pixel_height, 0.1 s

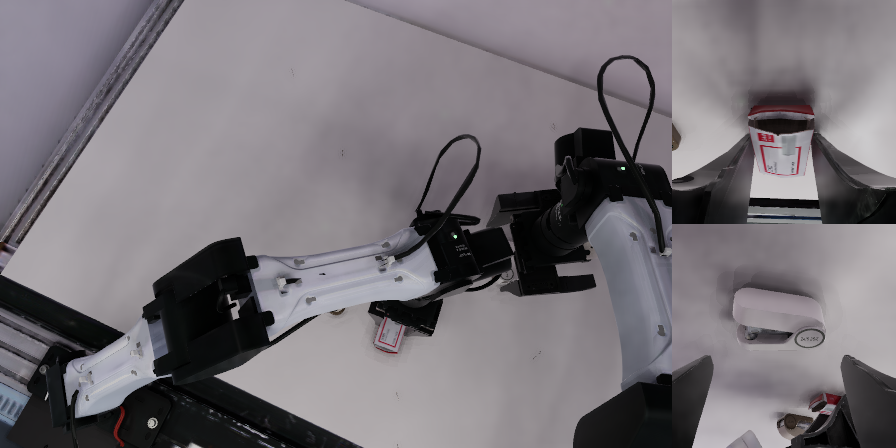R 257 708 185, 2 100 -2, 10 -2 -99, 93. L 94 742 95, -4 100 -1, 93 3 -35, 37. Camera 759, 1 95 31, 100 -1 0

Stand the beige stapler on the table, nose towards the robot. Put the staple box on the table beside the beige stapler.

R511253053500501499501 L399321015500500498496
